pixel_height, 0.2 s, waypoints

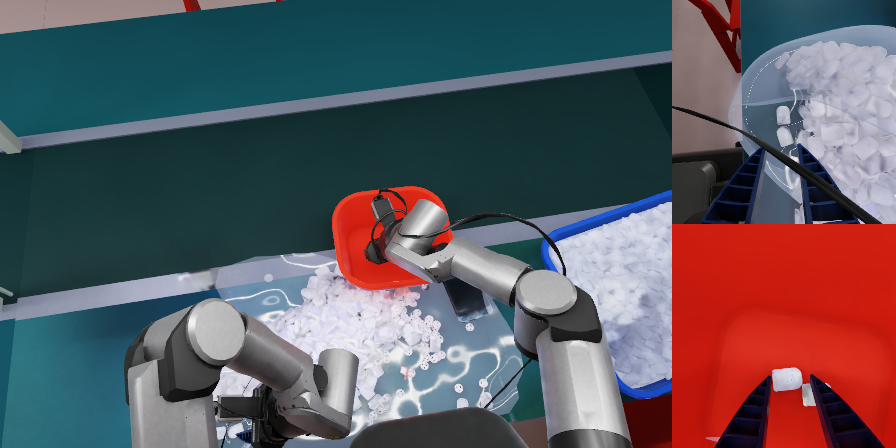R 114 1090 442, -11 94 32, 94 0 33, 38. L -175 1008 56, -63 77 -10, -8 7 99, 30. Camera 1102, 0 91 42, 100 0 0

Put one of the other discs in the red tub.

R384251013500499500507 L243424094500500500499
